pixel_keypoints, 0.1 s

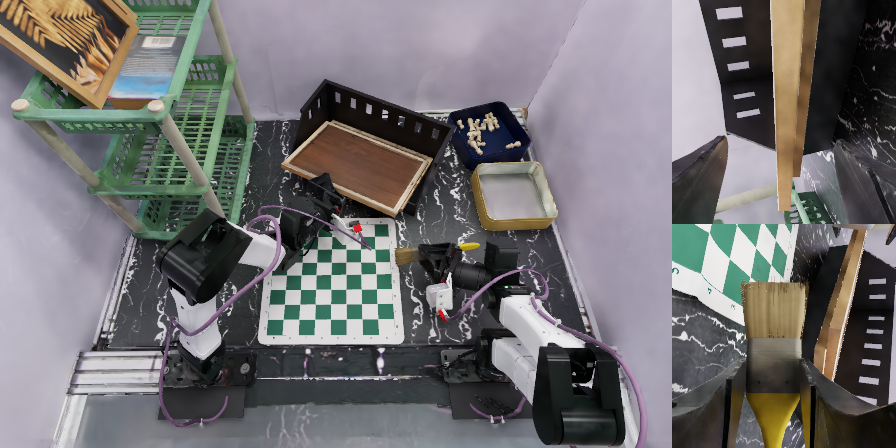R 202 77 951, -87 -14 48, -16 -82 -54, 37. L -25 -85 1030, 54 -56 63, -12 69 71, 73. Camera 948, -2 -50 -86

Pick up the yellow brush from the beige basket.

R639565500587555490586544511 L463499505488477497491452528
